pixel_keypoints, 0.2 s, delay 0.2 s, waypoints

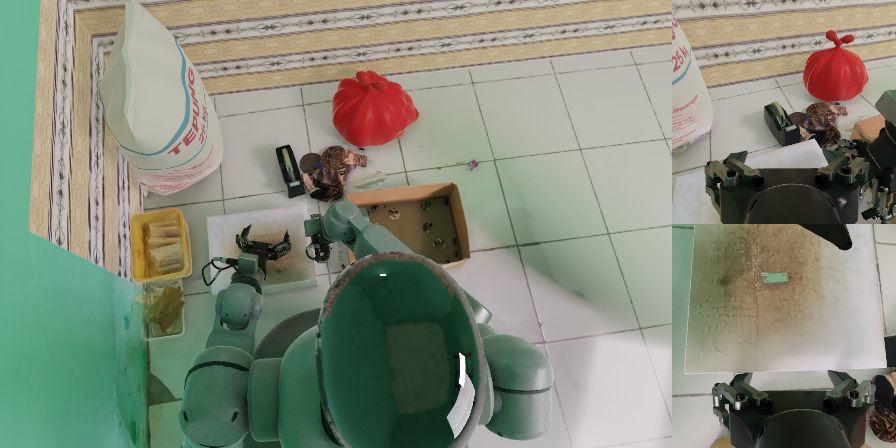R -68 55 1475, -30 21 93, -14 -97 18, 97. L -179 11 1322, 11 -57 82, 99 15 -2, 97. Camera 1509, 2 -31 -95

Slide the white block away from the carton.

R487516499479556499474499499
